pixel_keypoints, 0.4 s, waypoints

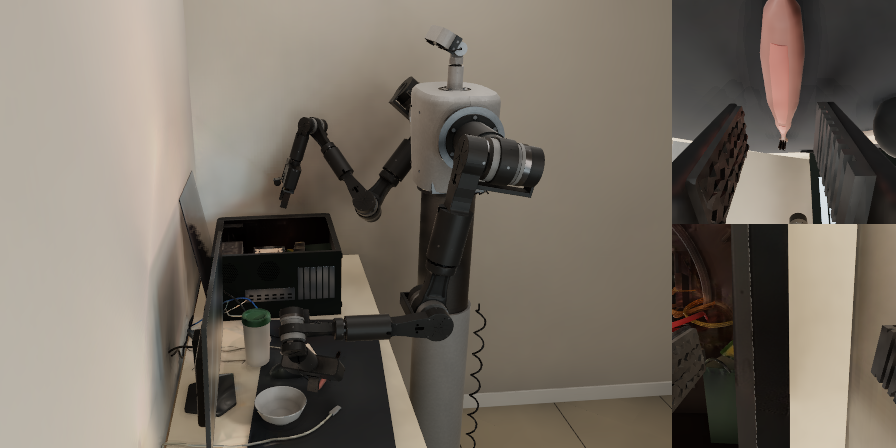R -188 -84 2304, -29 91 29, -12 -33 94, 80. L -35 398 1701, 22 41 88, -96 -9 28, 30. Camera 982, 0 -94 -34

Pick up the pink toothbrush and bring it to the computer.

R457419499 L476714503
